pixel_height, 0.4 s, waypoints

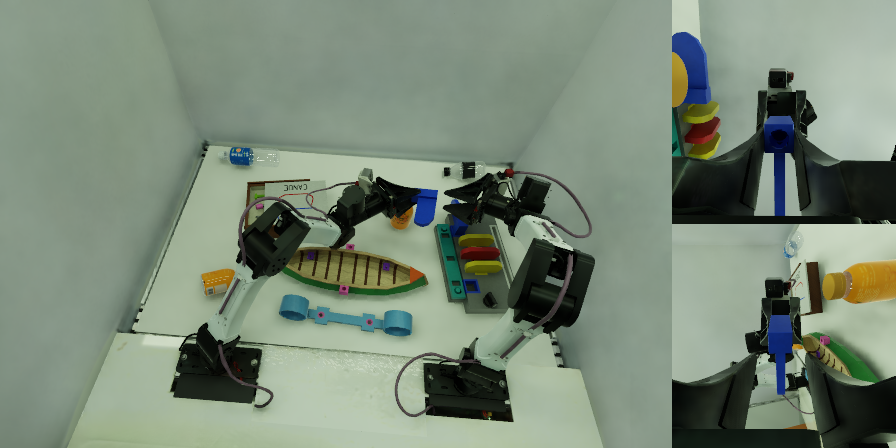R 319 727 579, -77 20 60, 17 98 -11, 51. L 230 744 605, 87 -9 49, -16 -98 11, 28. Camera 944, 2 83 56, 100 -2 0

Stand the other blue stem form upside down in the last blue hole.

R436196210500497501501 L414195200500500500472
